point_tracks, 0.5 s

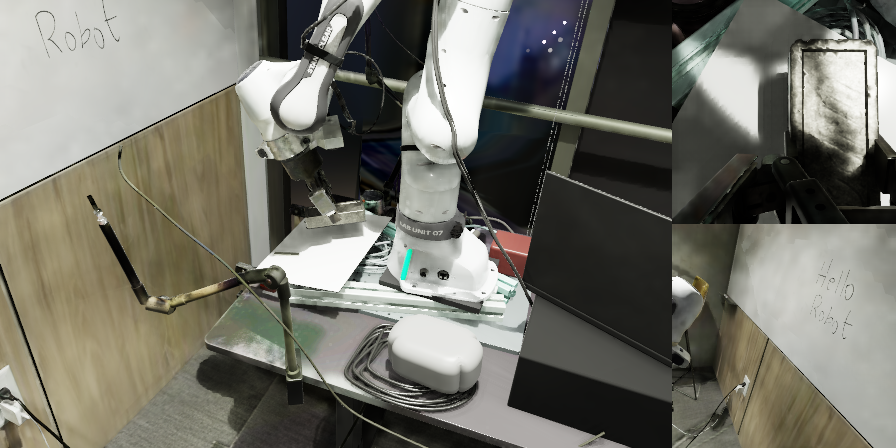R -4 -24 1256, 47 75 46, 9 48 -88, 45. Camera 790, 0 -84 -55
0: (306.7, 168.1, 1.201)
1: (333.1, 205.9, 1.285)
2: (335.6, 219.8, 1.228)

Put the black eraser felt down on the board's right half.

0: (317.2, 180.7, 1.234)
1: (343.4, 220.6, 1.300)
2: (344.8, 225.8, 1.278)
